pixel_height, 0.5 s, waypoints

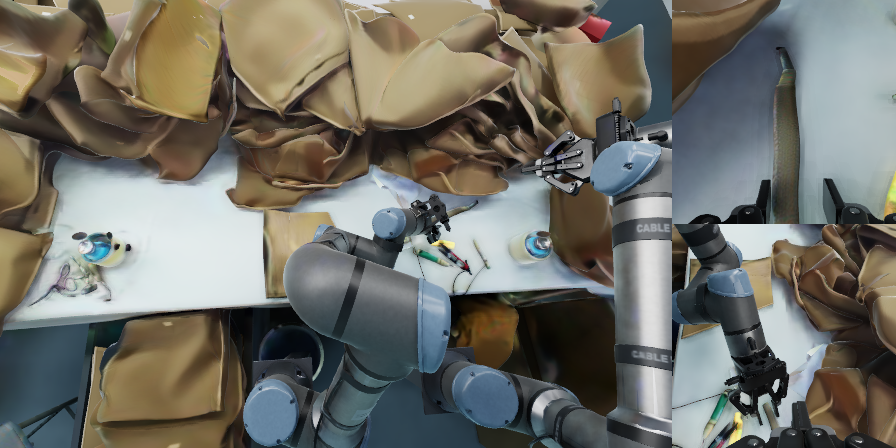R 418 596 300, -62 77 15, 7 -14 99, 0. L 342 967 306, 64 73 25, 36 1 -93, 39. Camera 988, 3 96 29, 100 -3 0

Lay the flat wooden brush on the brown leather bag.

R529171392500500500500 L443218018499500500501
